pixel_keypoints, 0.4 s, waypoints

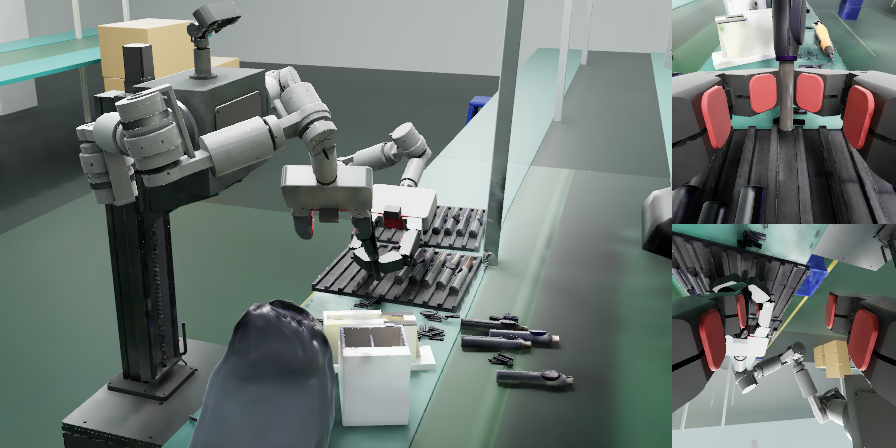R -3 14 1796, 5 37 93, -100 -3 7, 106. L 94 107 1928, -32 67 -67, -93 -8 36, 2. Camera 852, 0 -94 -34

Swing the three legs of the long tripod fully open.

R495496498526528497470524498 L552515499535564498542565500
